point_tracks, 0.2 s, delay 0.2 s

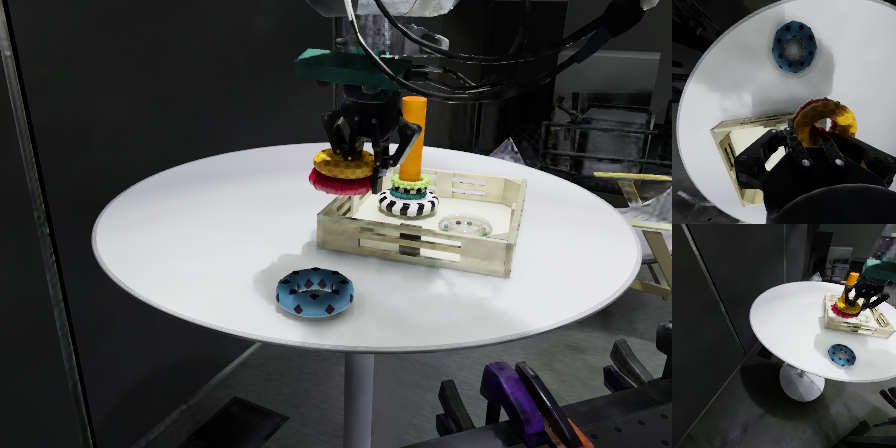R 41 -57 801, -5 92 39, -88 -22 42, 29. Camera 366, 1 -93 -38
0: (372.4, 93.3, 0.755)
1: (382.6, 185.6, 0.791)
2: (350.0, 178.6, 0.812)

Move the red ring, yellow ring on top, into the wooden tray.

0: (395.2, 99.2, 0.803)
1: (395.0, 184.5, 0.842)
2: (383.7, 181.3, 0.854)
